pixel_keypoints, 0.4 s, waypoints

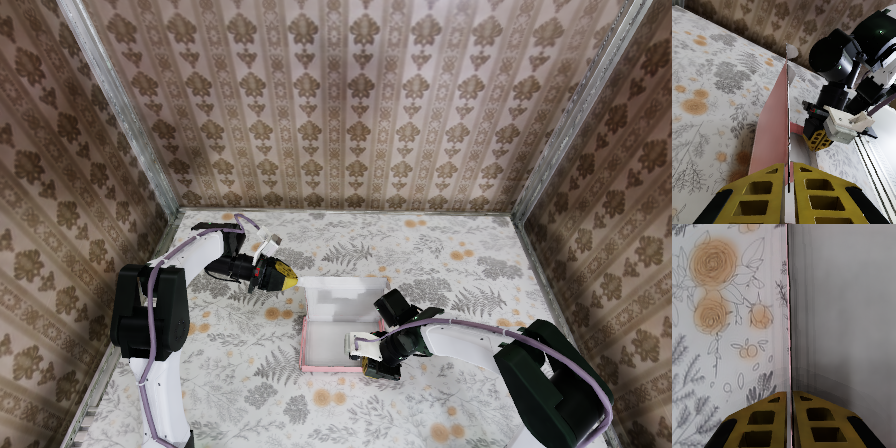R 72 337 818, -50 62 60, 2 -69 73, 1. L -100 129 808, 96 26 7, -2 33 -94, 0. Camera 856, 0 -67 -74

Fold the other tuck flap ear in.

R561683500531719503530710497 L404575466457587499457583491
